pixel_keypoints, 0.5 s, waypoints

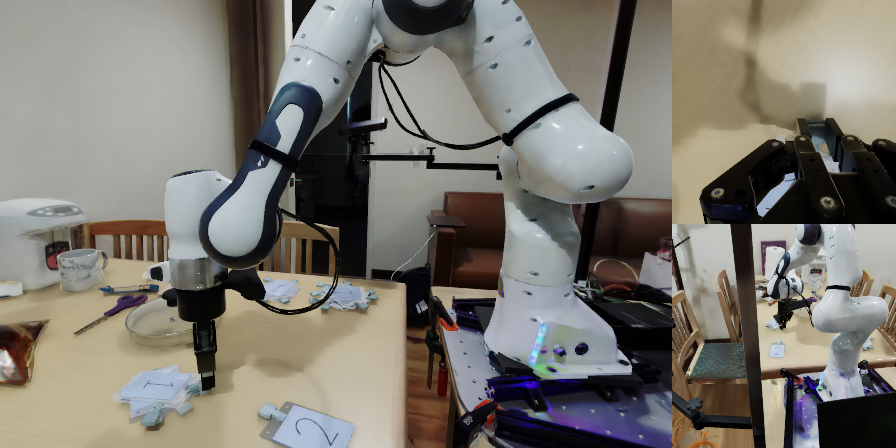R -219 261 581, 1 99 16, 37 14 -92, 20. Camera 417, 1 -97 -23

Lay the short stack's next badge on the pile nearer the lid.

R381572544386665527386672561
